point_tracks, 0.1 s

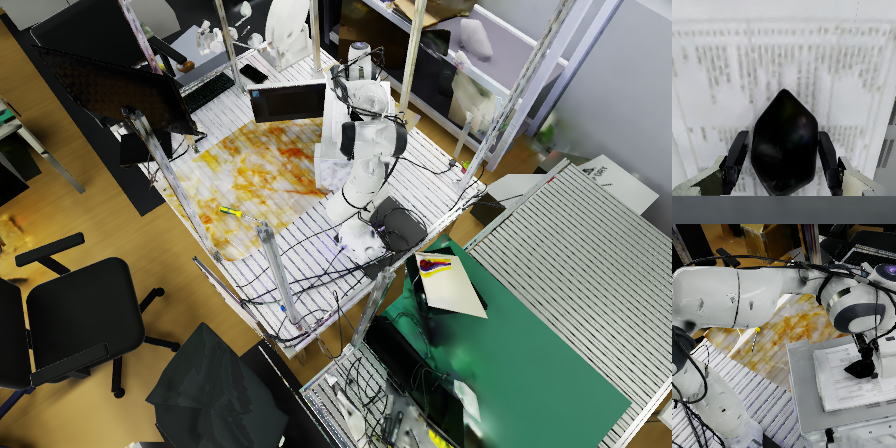R 92 -486 1873, -1 55 84, 100 4 -2, 60. Camera 1745, 0 -46 -89
0: (358.5, 90.1, 1.772)
1: (348.0, 111.9, 1.874)
2: (366.4, 112.6, 1.872)

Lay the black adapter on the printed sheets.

0: (358.6, 90.0, 1.774)
1: (345.6, 111.8, 1.876)
2: (368.9, 112.7, 1.873)
